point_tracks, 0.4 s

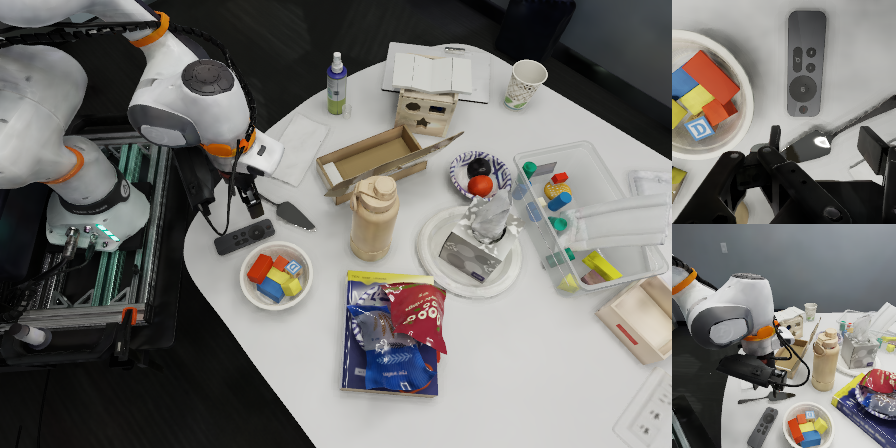R -180 -46 906, -1 47 88, -42 -80 42, 67. Camera 918, 0 -47 -88
0: (239.6, 168.9, 0.800)
1: (257.5, 218.6, 0.888)
2: (243.7, 186.3, 0.925)

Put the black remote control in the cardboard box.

0: (239.8, 184.7, 0.841)
1: (256.5, 229.1, 0.931)
2: (244.3, 200.0, 0.964)
